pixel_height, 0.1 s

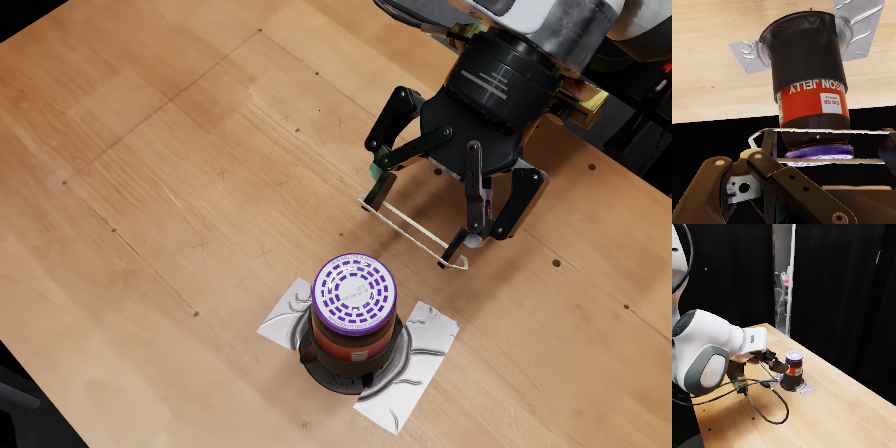R 57 465 230, -49 63 -60, 72 -9 -68, 77. Camera 597, 0 89 46, 100 0 0

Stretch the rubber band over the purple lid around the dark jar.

R399243132508490507499
